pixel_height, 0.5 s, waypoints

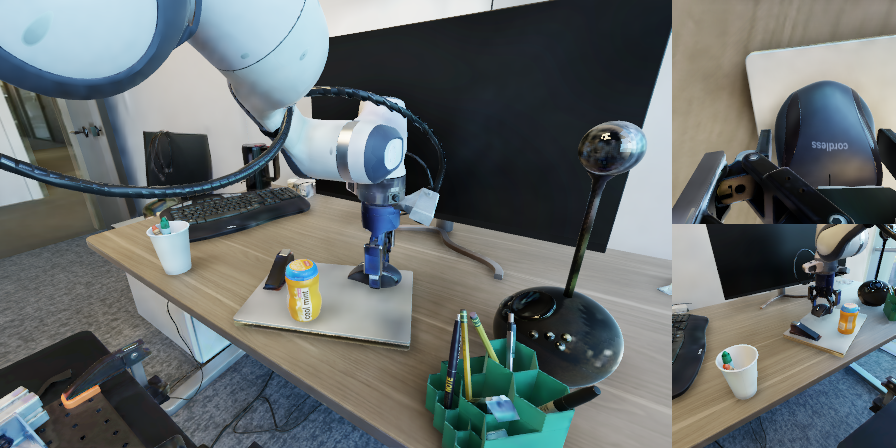R 79 357 588, 0 100 -1, -34 0 -94, 79. Camera 383, -1 37 93, 100 3 0

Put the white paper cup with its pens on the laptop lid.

R373255078501503500499
